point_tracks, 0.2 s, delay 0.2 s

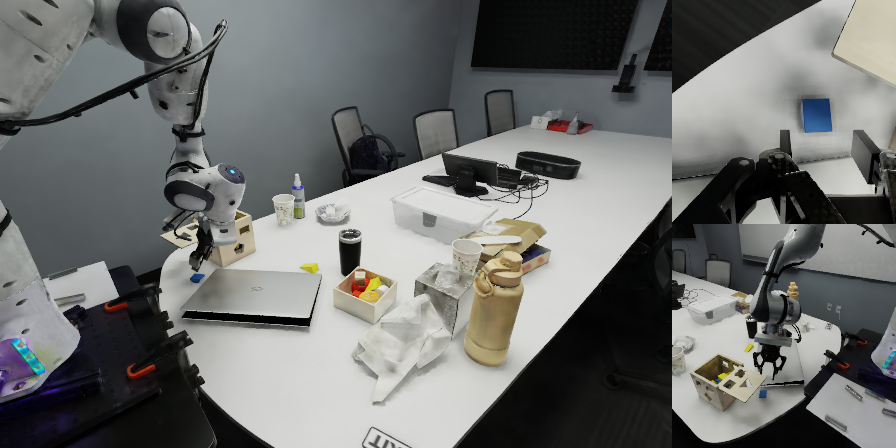R -402 114 1038, -45 69 57, 22 -53 81, 49. Camera 639, -1 -90 -44
0: (210.3, 235.4, 0.969)
1: (194.2, 269.8, 1.010)
2: (206.8, 255.3, 1.066)

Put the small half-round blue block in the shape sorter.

0: (211.7, 236.1, 0.975)
1: (195.2, 269.9, 1.017)
2: (207.8, 255.4, 1.073)
